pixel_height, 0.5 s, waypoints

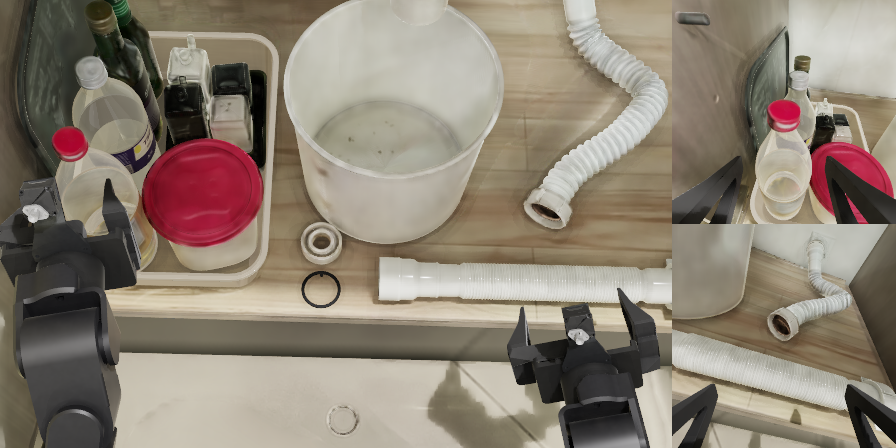R 253 926 324, 0 36 93, 95 -28 11, 99. L -242 758 375, -16 30 94, 99 0 17, 62. Camera 1234, 0 91 42, 100 0 0

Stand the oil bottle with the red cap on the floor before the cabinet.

R572309307500500500500 L075159460500500500499
